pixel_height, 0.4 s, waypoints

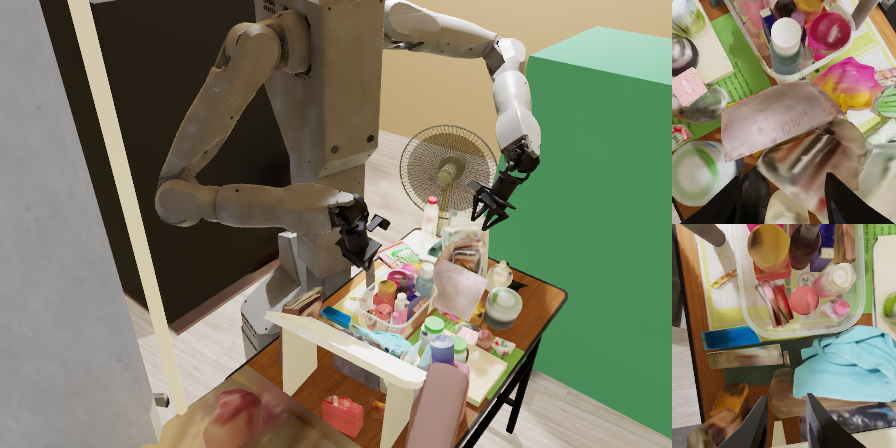R 72 904 1126, 20 96 21, 71 1 -70, 22. L 410 882 1296, -47 86 -18, -36 0 93, 49. Base. Camera 1165, 0 57 83, 100 0 0

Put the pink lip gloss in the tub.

R364265261500499500499 L480222283500500500499 B500500500
